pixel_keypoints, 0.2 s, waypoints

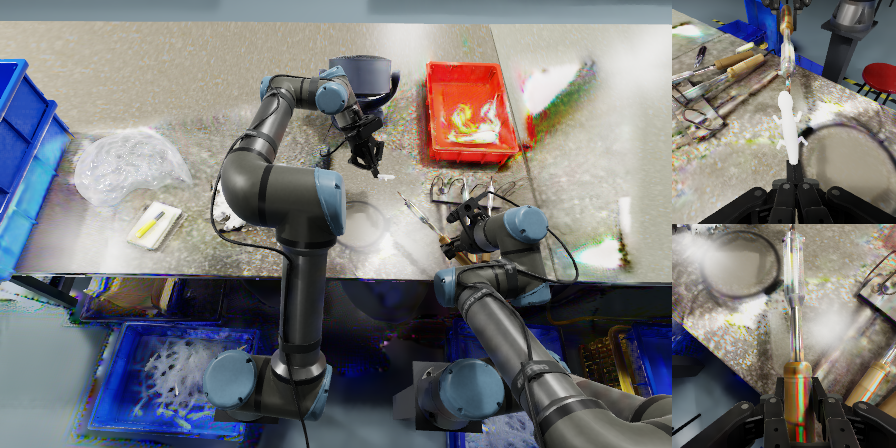R 309 57 1039, -22 17 96, 80 -54 28, 29. L 121 -152 1153, 44 82 36, -79 54 -29, 1. Camera 1813, -1 -47 -88

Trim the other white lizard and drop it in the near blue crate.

R637522500610534504615528496 L508367501524421506527418504
